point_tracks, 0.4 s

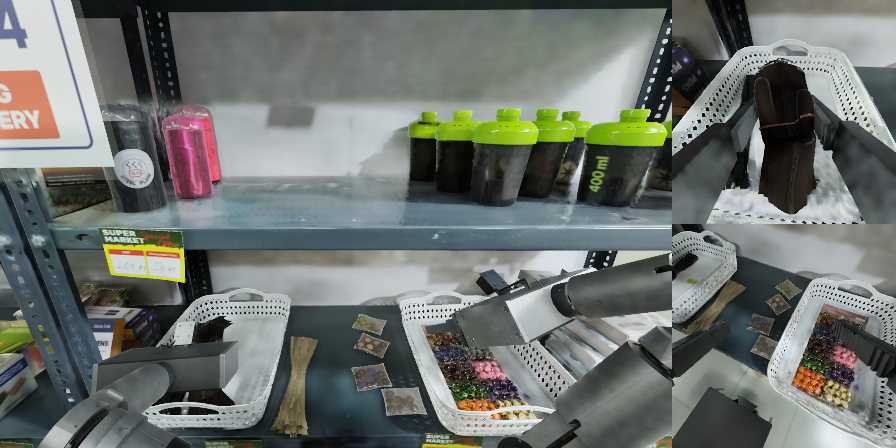R 192 153 463, -32 40 86, 90 -15 41, 92. L -239 223 539, -8 17 98, 99 -4 9, 38. Base. Camera 516, -1 -94 -33
0: (521.8, 308.0, 0.360)
1: (429.5, 330.4, 0.441)
2: (481.0, 310.1, 0.486)
10: (178.0, 364.0, 0.421)
11: (223.2, 343.0, 0.542)
12: (190.8, 345.4, 0.536)
base: (0.000, 0.000, 0.000)

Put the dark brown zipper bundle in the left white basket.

0: (521.8, 308.0, 0.360)
1: (429.5, 330.3, 0.441)
2: (481.0, 310.0, 0.486)
10: (195.8, 347.6, 0.475)
11: (224.4, 339.2, 0.590)
12: (214.3, 339.6, 0.589)
